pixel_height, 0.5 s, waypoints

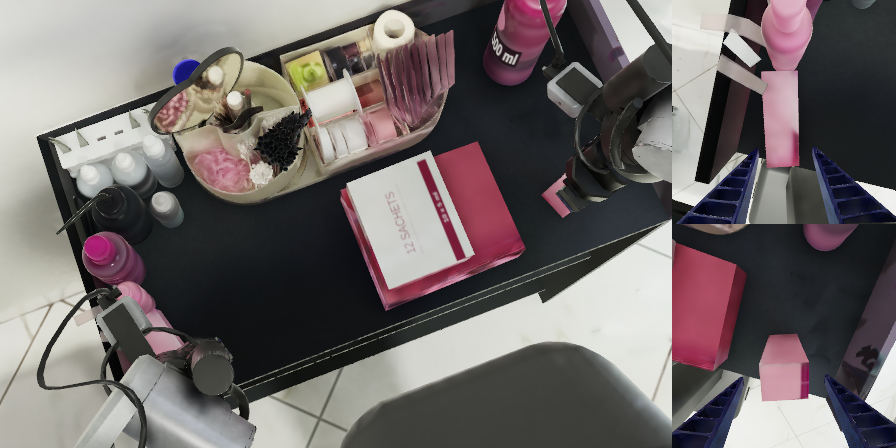R 292 1024 302, -11 98 14, 76 0 65, 81. L -181 1083 80, -18 95 26, 80 -1 60, 55. Camera 1140, 0 97 23, 100 0 0

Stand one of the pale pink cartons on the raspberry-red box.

R584179082500500500495 L182376019499500500496
